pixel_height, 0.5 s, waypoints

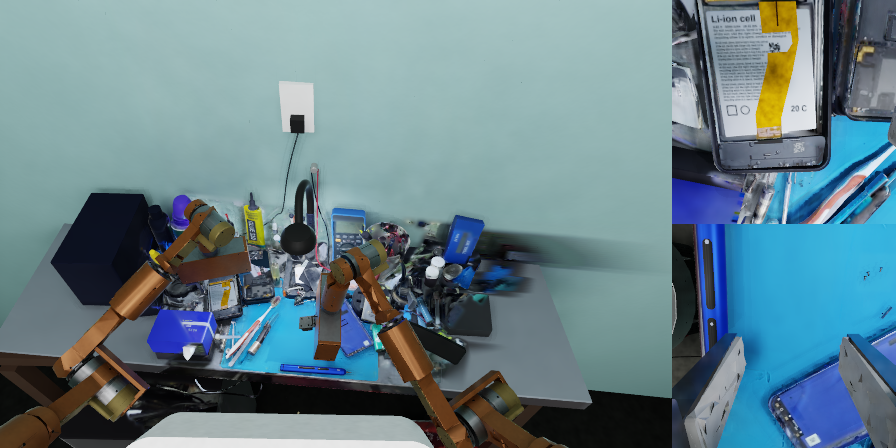R -16 880 467, -13 99 7, 1 -7 100, 36. L -261 871 602, -2 100 9, 97 0 25, 84. Camera 960, 1 73 68, 100 -2 0

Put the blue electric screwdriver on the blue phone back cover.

R314362056493506501500 L222284090
